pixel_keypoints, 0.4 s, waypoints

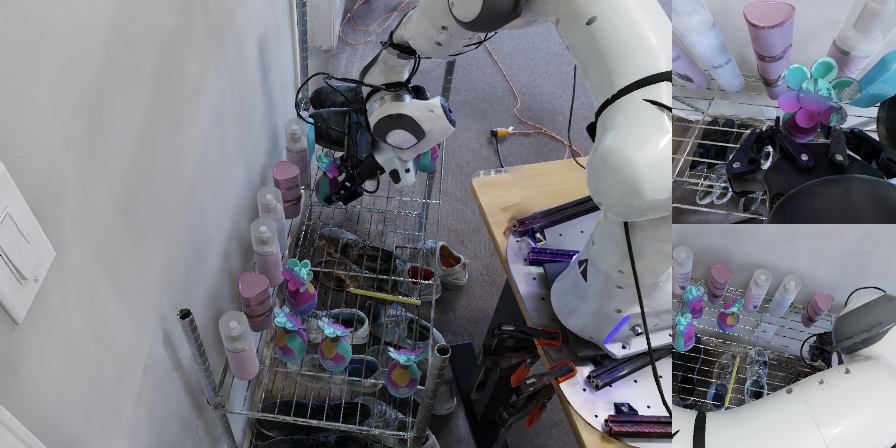R -16 -80 1408, -70 43 57, 4 -78 63, 68. Camera 856, -1 -64 -77

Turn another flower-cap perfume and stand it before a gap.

R530412500491477493493426503
